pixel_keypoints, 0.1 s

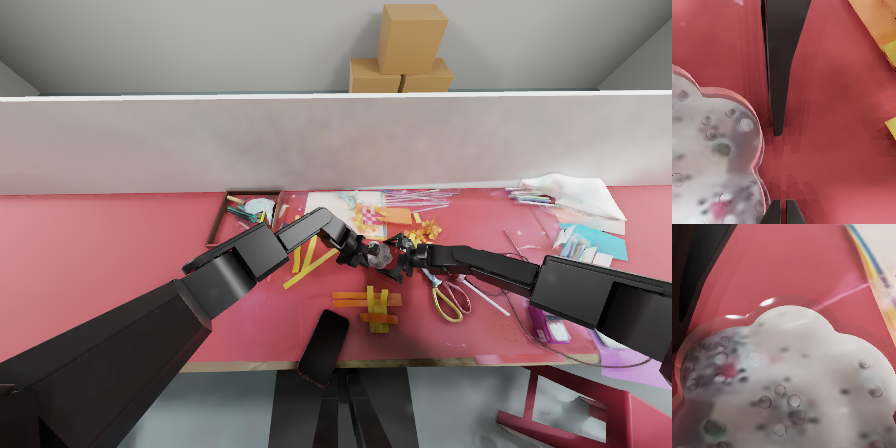R 160 108 630, -79 5 61, 31 -83 46, 100. L 96 132 610, 61 64 46, -45 76 -46, 2. Base. Camera 617, 0 -49 -87

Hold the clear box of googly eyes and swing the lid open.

R585552500544574500551525500 L508525485528564483532551490 B500500500
